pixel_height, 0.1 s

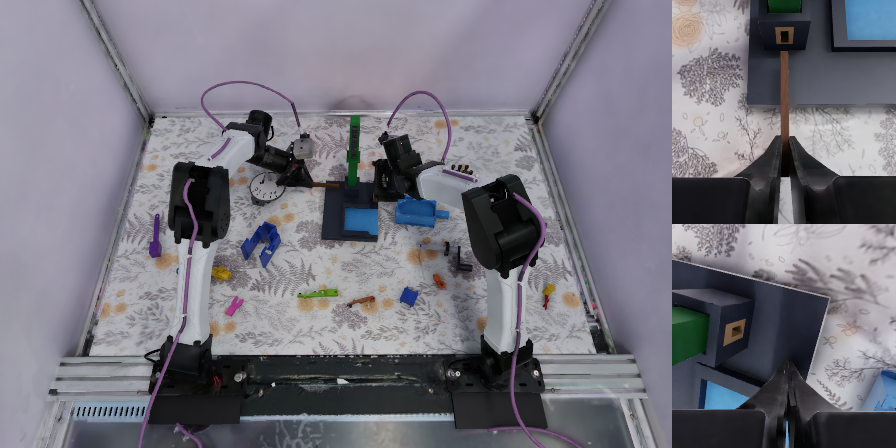R 96 924 637, -34 77 53, 94 30 17, 0. L -69 906 667, 87 49 -4, -5 2 -100, 6. Camera 958, 0 86 51, 100 0 0

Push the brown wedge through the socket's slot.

R376206010492499496500 L311182053500500500494
